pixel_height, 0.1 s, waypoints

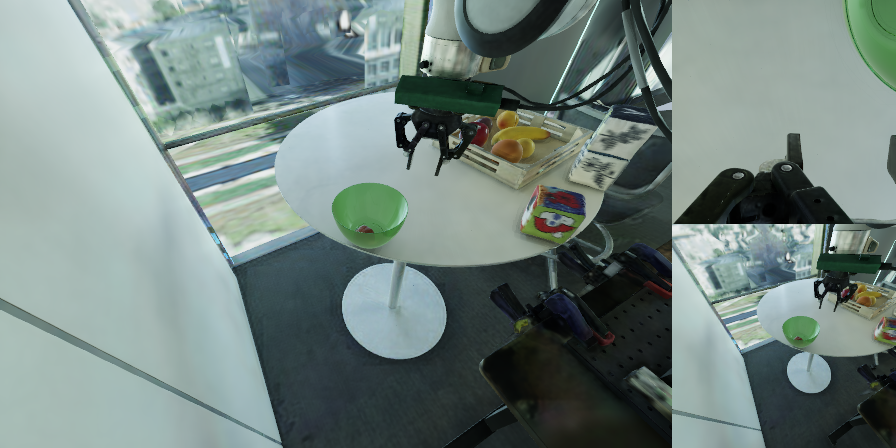R 150 312 451, -7 100 -3, -91 -6 41, 51. Camera 448, -6 71 70, 100 8 0

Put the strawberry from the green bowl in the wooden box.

R396177135500499498499
